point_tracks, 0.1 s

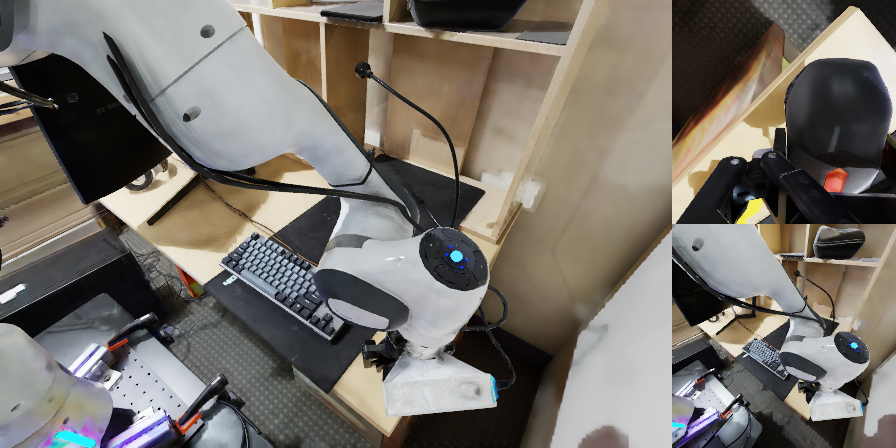R 110 247 582, 0 63 78, -100 5 -5, 67. Camera 643, -1 -76 -65
0: (410.3, 340.0, 0.489)
1: (422.7, 362.7, 0.584)
2: (373.8, 366.4, 0.580)

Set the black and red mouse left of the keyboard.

0: (409.5, 339.5, 0.487)
1: (410.6, 363.4, 0.581)
2: (384.3, 365.2, 0.579)
